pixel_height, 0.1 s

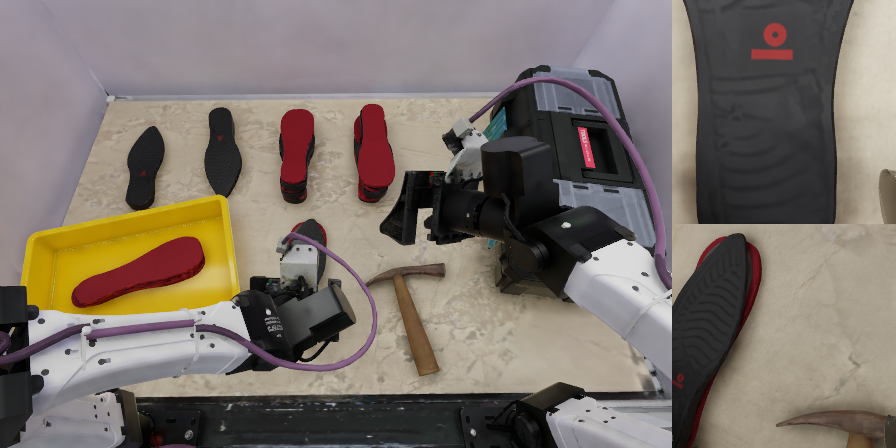R 116 516 291, -54 62 57, 84 43 32, 90. L -65 662 185, 2 80 60, 100 1 -4, 90. Camera 694, 0 87 49, 100 0 0

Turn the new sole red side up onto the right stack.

R407205207507495516501 L299314032500500500501
